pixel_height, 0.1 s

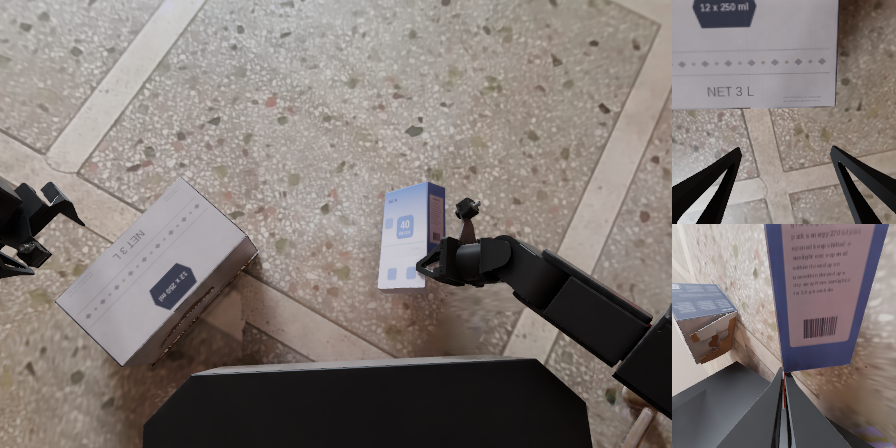R 180 829 128, -61 79 5, 78 62 -9, 2. L -413 754 147, 26 94 -22, -65 0 -76, 99. Camera 950, 3 97 24, 100 -4 0

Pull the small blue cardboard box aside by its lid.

R426266128500493484498 L053245196500500500501
